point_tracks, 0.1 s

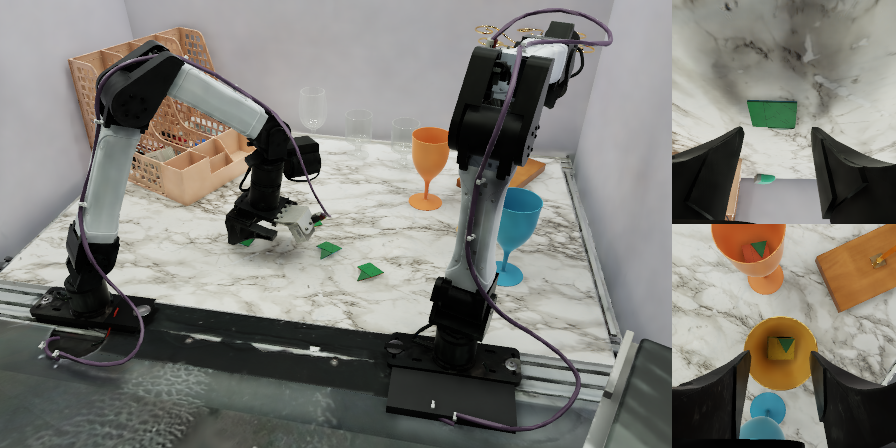R 293 -164 1078, -30 14 94, 92 -22 32, 53. L -186 15 1155, -17 76 62, -34 55 -76, 61. Camera 687, 0 -83 -56
0: (530.7, 117.0, 0.965)
1: (475.1, 140.6, 1.066)
2: (507.1, 133.9, 1.090)
10: (248.2, 183.2, 1.081)
11: (234.3, 242.7, 1.124)
12: (253.1, 220.3, 1.186)

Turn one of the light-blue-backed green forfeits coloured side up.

0: (530.0, 117.8, 0.966)
1: (474.5, 141.9, 1.067)
2: (506.3, 135.4, 1.091)
10: (252.1, 186.8, 1.090)
11: (237.2, 245.7, 1.132)
12: (255.5, 223.6, 1.195)
